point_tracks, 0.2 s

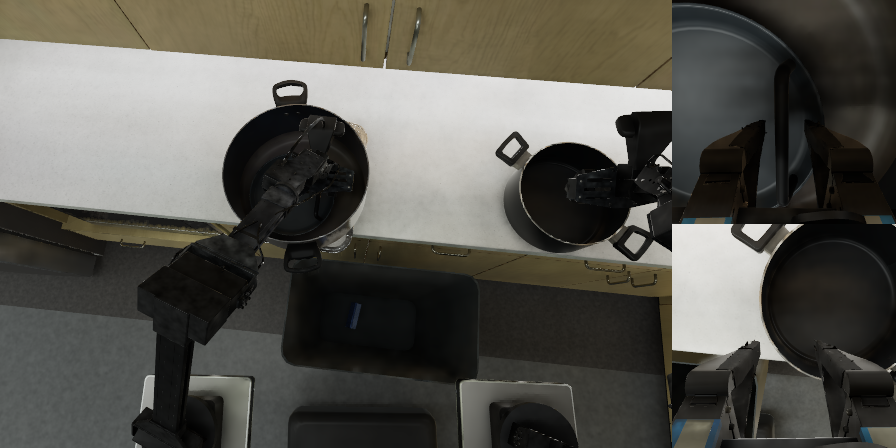R 457 -69 726, 1 -16 99, 100 0 -1, 43. L -36 -81 914, 5 10 99, 99 11 -6, 31. Camera 970, -3 -25 -97
0: (630.9, 191.7, 0.608)
1: (566.5, 186.9, 0.727)
2: (600.7, 186.9, 0.726)
10: (315.2, 177.8, 0.795)
11: (331.5, 190.2, 0.913)
12: (309.7, 187.8, 0.916)

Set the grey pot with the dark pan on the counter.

0: (631.0, 191.7, 0.608)
1: (566.8, 186.8, 0.727)
2: (600.5, 186.8, 0.726)
10: (315.6, 176.4, 0.791)
11: (332.1, 188.5, 0.909)
12: (309.9, 186.2, 0.912)
